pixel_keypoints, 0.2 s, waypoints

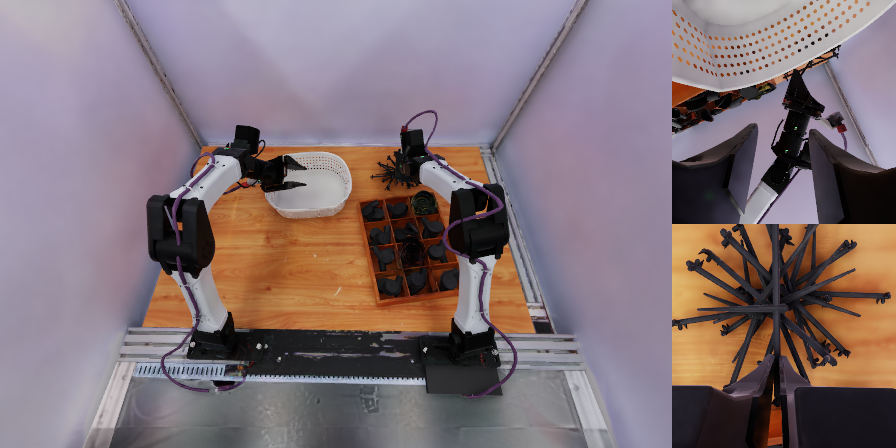R 225 -166 1004, 3 -22 97, 100 1 -3, 5. L -106 -142 880, 61 6 79, -1 -100 9, 39. Camera 853, -2 -51 -86

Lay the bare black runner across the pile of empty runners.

R573433504563429503567429503 L434417500465413500465446500
